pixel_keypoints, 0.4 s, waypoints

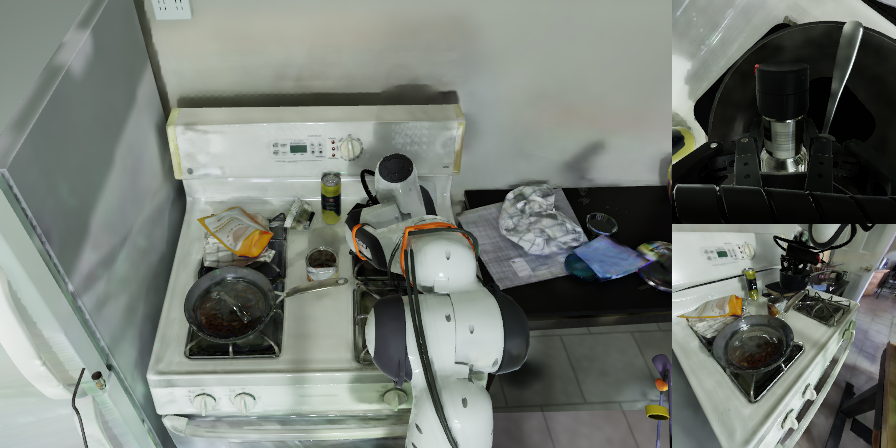R 156 -2 1400, 13 31 94, 69 66 -31, 41. Camera 1121, 0 -69 -72

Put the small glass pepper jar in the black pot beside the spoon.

R559474504558494499564502508
